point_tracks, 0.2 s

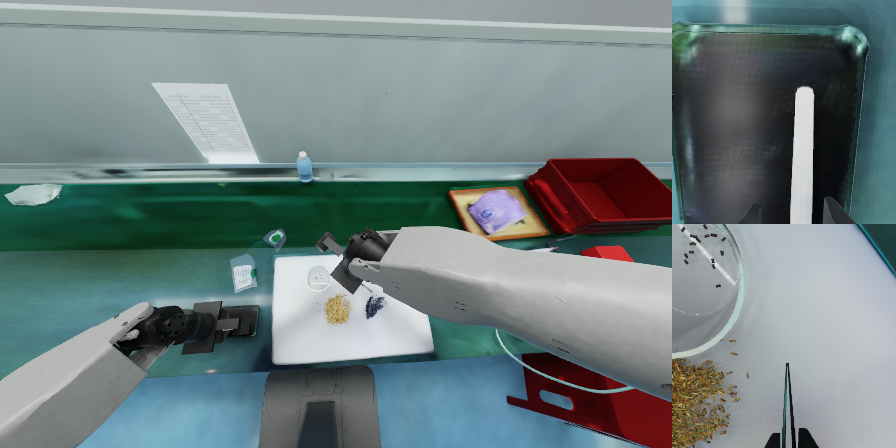R 33 131 517, -12 40 91, 63 -68 38, 7. L -291 270 511, 8 47 88, 7 88 -47, 25. Base. Camera 609, 4 -48 -88
0: (358.5, 263.6, 0.408)
1: (345.3, 277.1, 0.512)
2: (351.5, 269.2, 0.522)
10: (192.4, 326.3, 0.405)
11: (223.8, 336.2, 0.500)
12: (227.2, 317.2, 0.521)
base: (0.000, 0.000, 0.000)

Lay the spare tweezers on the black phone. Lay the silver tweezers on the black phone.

0: (332.8, 275.4, 0.400)
1: (325.2, 287.2, 0.504)
2: (329.6, 280.5, 0.512)
10: (176.7, 319.0, 0.388)
11: (214.2, 330.6, 0.483)
12: (216.6, 309.1, 0.506)
